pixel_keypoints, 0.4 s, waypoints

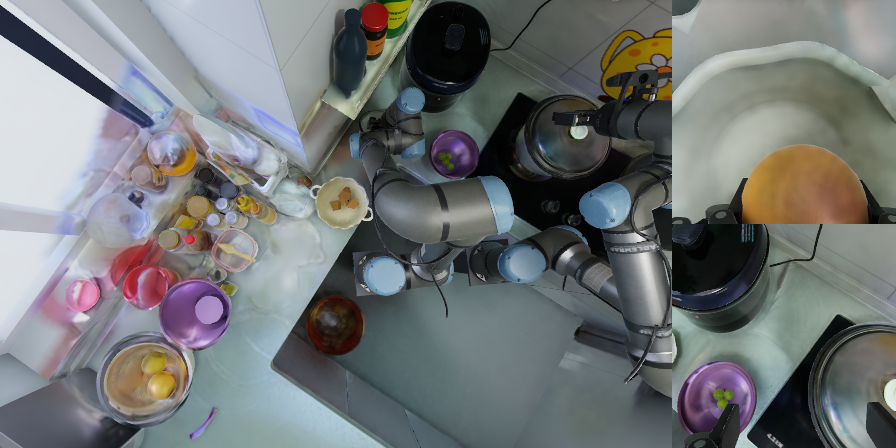R 597 -278 804, -4 -39 92, 100 -9 0, 88. L 173 -354 1206, -15 1 99, -99 -6 -15, 69. Camera 1202, 0 -10 -100

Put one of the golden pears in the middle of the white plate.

L555346502536360503553363501
